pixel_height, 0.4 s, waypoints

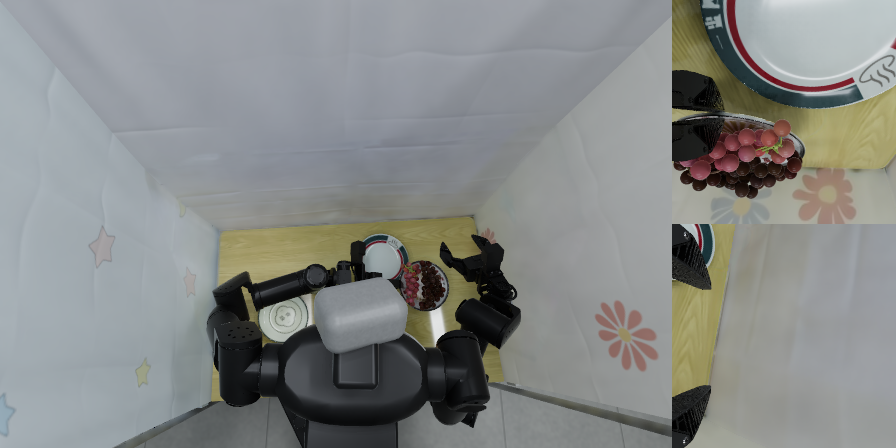R 393 1129 313, -19 57 80, 97 -1 23, 92. L 241 1305 187, 81 59 0, 59 -81 1, 4. Camera 1373, 1 95 30, 100 -1 0

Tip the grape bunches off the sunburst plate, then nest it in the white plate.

L386277074500500501496
